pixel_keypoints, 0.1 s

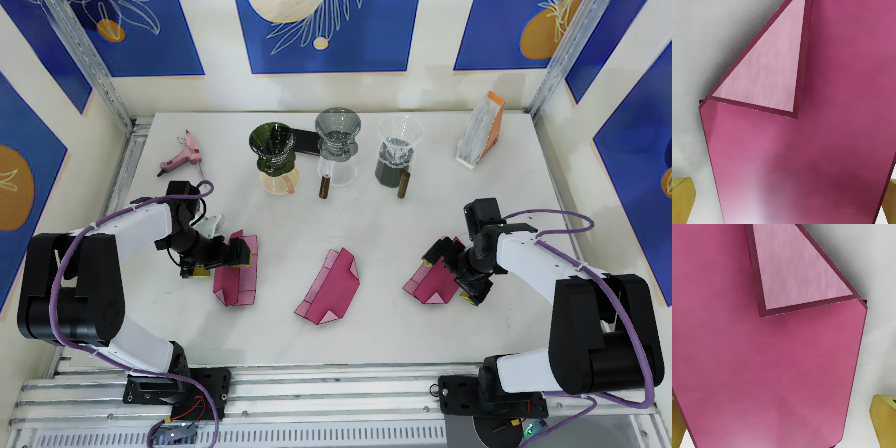R 246 120 890, -22 38 90, 73 68 -11, 92. L -248 99 903, 35 47 81, 94 -24 -26, 92. Camera 851, -1 -52 -86

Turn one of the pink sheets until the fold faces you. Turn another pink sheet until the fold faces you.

R639560504591555503631608506 L356532506413558503368574506
